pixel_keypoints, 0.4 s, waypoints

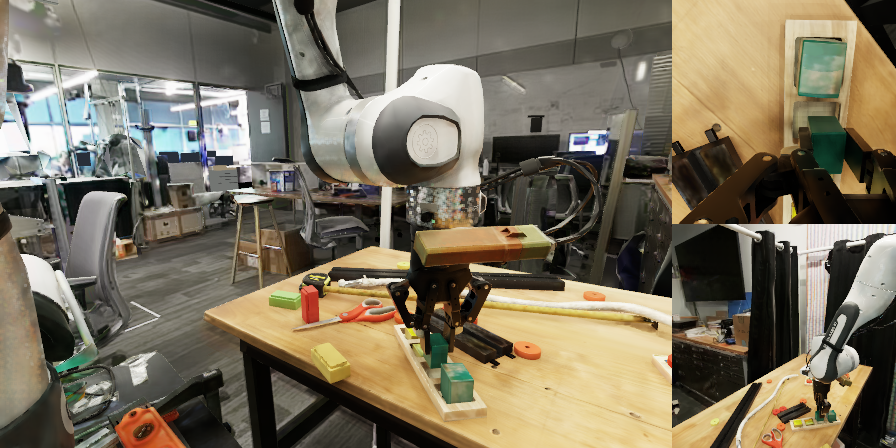R 137 161 495, 3 98 21, -99 6 -11, 24. Camera 315, -3 -98 -20

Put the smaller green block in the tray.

R606565499611691496596693502
